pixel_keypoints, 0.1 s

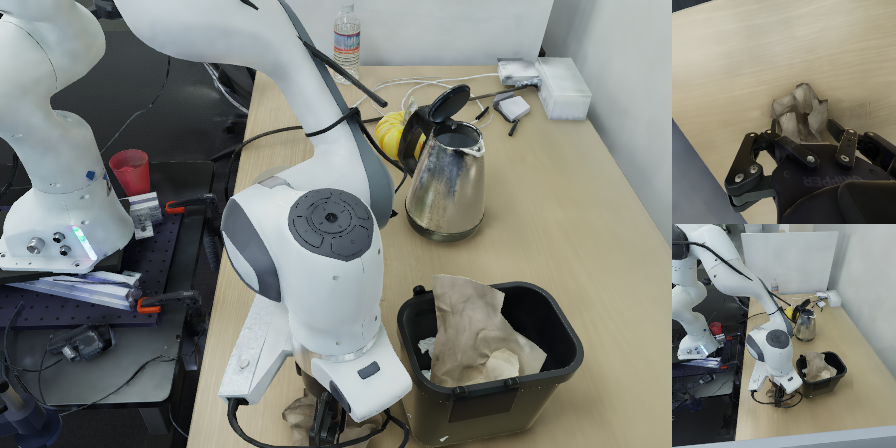R 0 245 670, 0 72 69, 21 -68 71, 87. Camera 656, 0 -72 -69

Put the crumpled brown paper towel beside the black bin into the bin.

R500719500494836522506759480
